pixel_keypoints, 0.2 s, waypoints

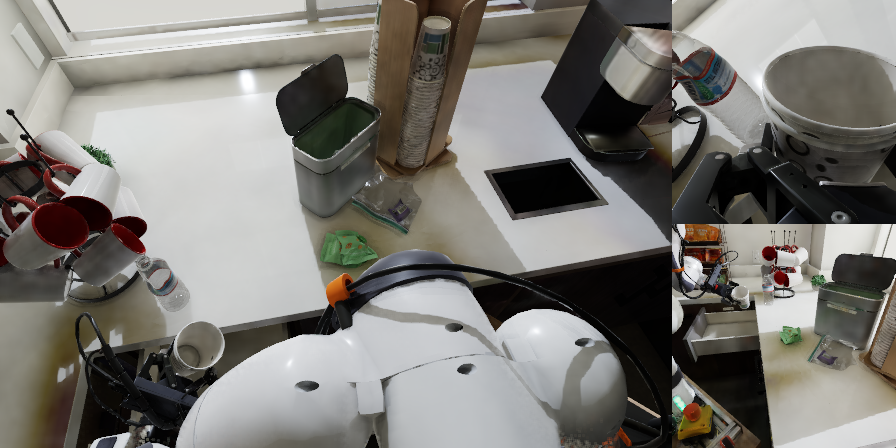R -276 246 704, -2 -51 86, 82 48 30, 77. Camera 789, -1 -59 -81

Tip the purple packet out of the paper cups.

R366701494360618504407626479
